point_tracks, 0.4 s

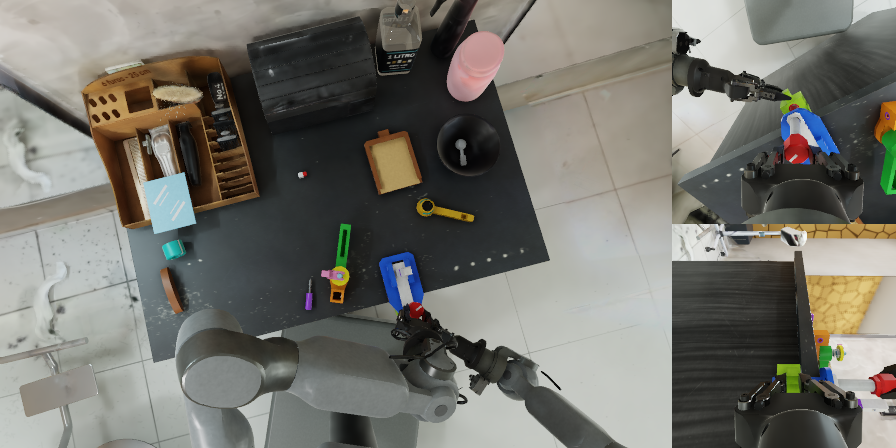R 182 231 1184, -87 -50 6, -2 -9 -100, 18. L 174 186 1050, 9 -26 96, -97 -26 2, 35. Camera 1150, 1 -12 -99
0: (452.0, 342.2, 1.177)
1: (408.3, 316.6, 1.203)
2: (410.4, 318.2, 1.165)
10: (419.2, 335.2, 0.935)
11: (402.8, 305.5, 1.051)
12: (427.2, 312.1, 1.049)

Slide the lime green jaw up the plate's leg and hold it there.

0: (452.4, 340.7, 1.174)
1: (409.3, 315.0, 1.193)
2: (410.6, 316.0, 1.169)
10: (418.7, 335.1, 0.940)
11: (405.6, 306.6, 1.056)
12: (423.4, 311.5, 1.056)
